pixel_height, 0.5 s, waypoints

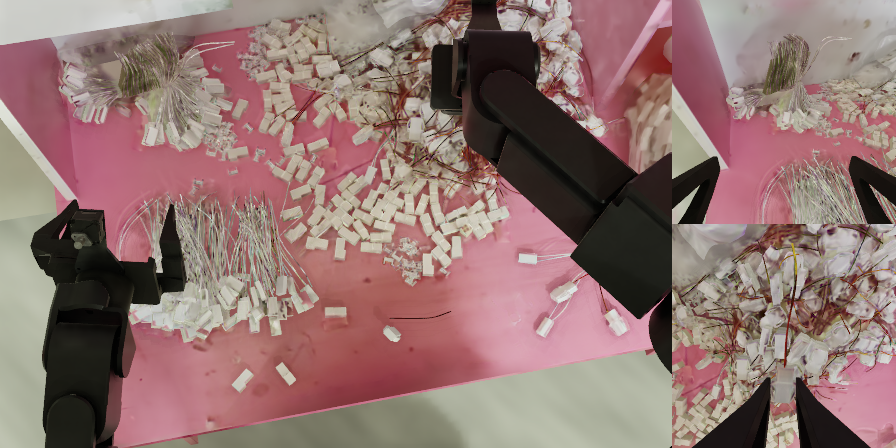R 147 936 475, 0 95 30, 100 1 -3, 19. L -223 935 333, 5 34 94, 100 0 -5, 99. Camera 1053, 0 95 33, 100 0 0

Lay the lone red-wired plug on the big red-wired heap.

R486099097499502500497 L124216117
